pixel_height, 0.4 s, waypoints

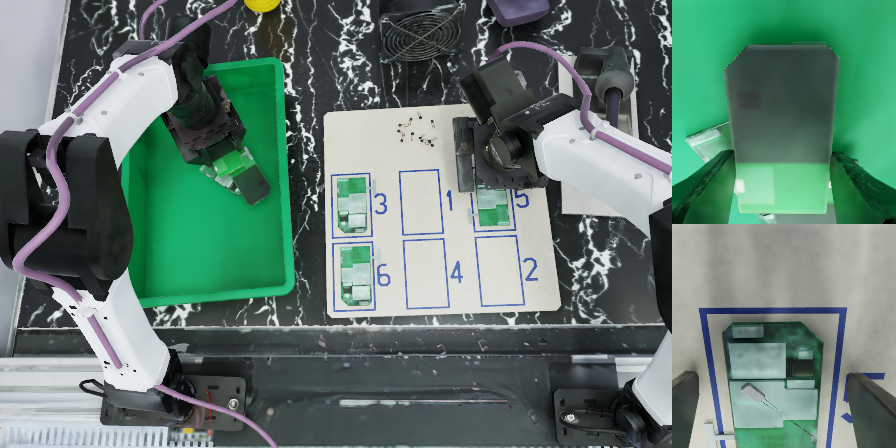R 162 830 319, 0 95 31, 100 0 3, 69. L -250 823 385, -9 98 16, 88 0 47, 43. Camera 850, -8 95 30, 100 8 0

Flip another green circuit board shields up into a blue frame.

R495166066510500513517 L215138058507500498486
